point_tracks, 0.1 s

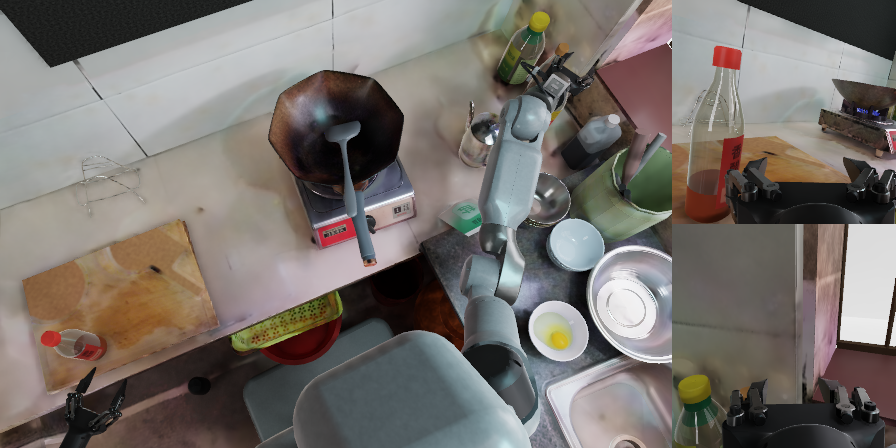R 605 -400 1221, 65 -58 50, 74 63 -22, 59. L -512 343 1119, 32 -86 40, 93 22 -28, 87. Camera 1312, 0 -33 -94
0: (561.5, 82.7, 1.161)
1: (568.3, 52.4, 1.229)
2: (595.7, 70.5, 1.212)
10: (81.3, 430.5, 1.072)
11: (128.7, 383.6, 1.104)
12: (90.5, 368.9, 1.135)

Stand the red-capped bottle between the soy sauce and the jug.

0: (561.6, 82.6, 1.161)
1: (568.3, 52.3, 1.229)
2: (595.9, 70.5, 1.211)
10: (69.5, 441.4, 1.054)
11: (117.7, 392.0, 1.091)
12: (77.3, 378.5, 1.119)
